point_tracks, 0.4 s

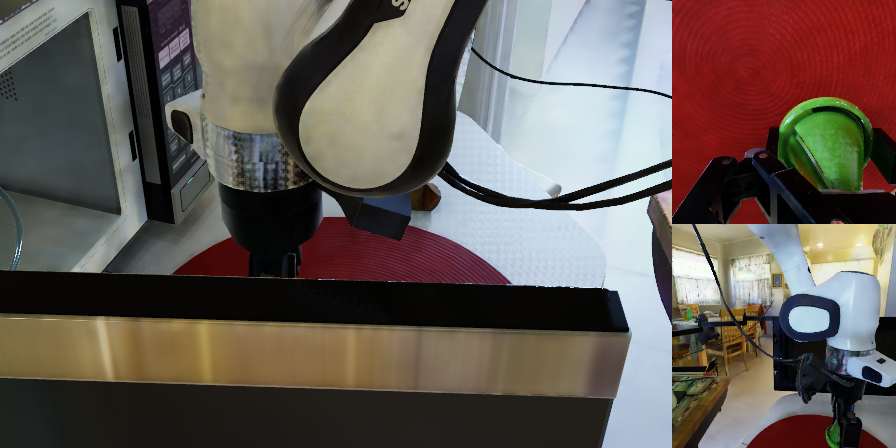R -46 92 762, 1 81 59, -6 59 -80, 68. Camera 581, 0 -81 -59
0: (272.4, 217.3, 0.691)
1: (285.4, 300.6, 0.798)
2: (273.3, 375.3, 0.727)

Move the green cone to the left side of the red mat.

0: (266.9, 290.9, 0.654)
1: (277.2, 386.5, 0.744)
2: (269.6, 432.7, 0.706)
